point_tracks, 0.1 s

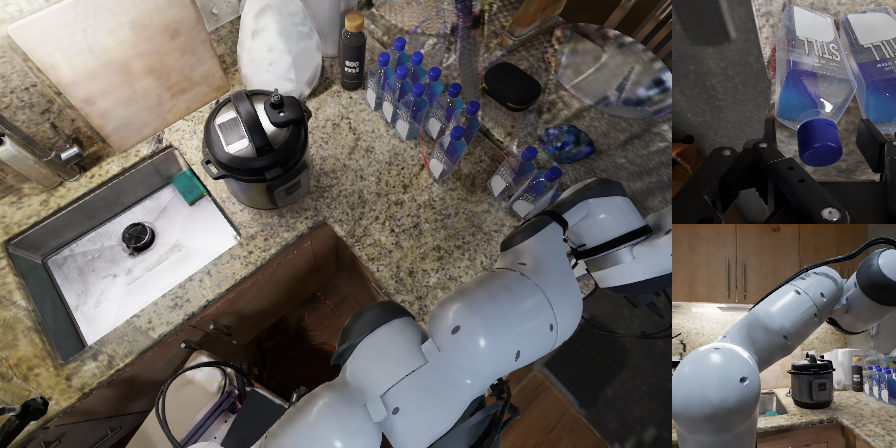R 613 48 785, 38 14 91, -53 -78 34, 61. Camera 1068, 0 -39 -92
0: (647.3, 241.6, 0.675)
1: (641.0, 262.3, 0.771)
2: (610.8, 231.9, 0.798)

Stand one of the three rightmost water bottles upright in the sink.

0: (648.6, 238.9, 0.679)
1: (642.9, 258.9, 0.775)
2: (613.2, 228.8, 0.801)
